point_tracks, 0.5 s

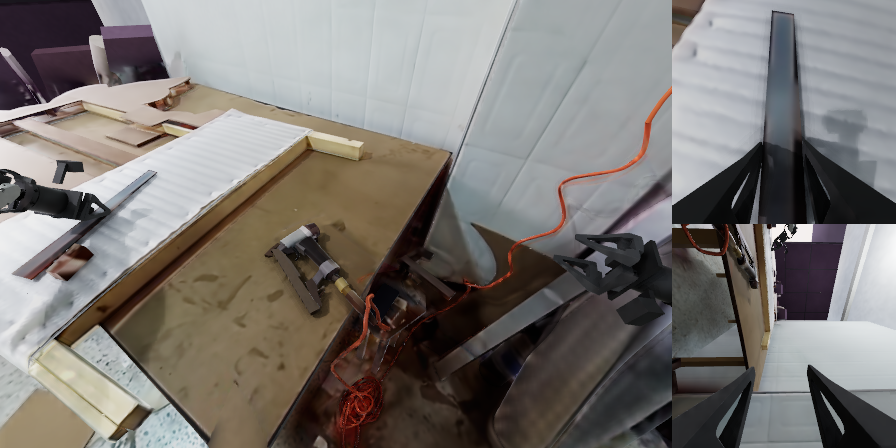R 443 49 480, -84 -39 38, 1 -71 -70, 61. L -628 -35 670, 10 16 98, 98 13 -12, 46. Base. Camera 545, 0 -72 -70
0: (655.8, 280.3, 0.434)
1: (558.3, 263.1, 0.508)
2: (586.6, 235.5, 0.451)
10: (40.8, 199.2, 0.552)
11: (108.2, 212.4, 0.666)
12: (86.3, 209.3, 0.674)
base: (0.000, 0.000, 0.000)

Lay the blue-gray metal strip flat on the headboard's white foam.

0: (655.8, 280.2, 0.434)
1: (558.1, 263.3, 0.509)
2: (586.9, 235.2, 0.451)
10: (41.6, 199.4, 0.553)
11: (112.4, 212.6, 0.666)
12: (84.2, 208.9, 0.676)
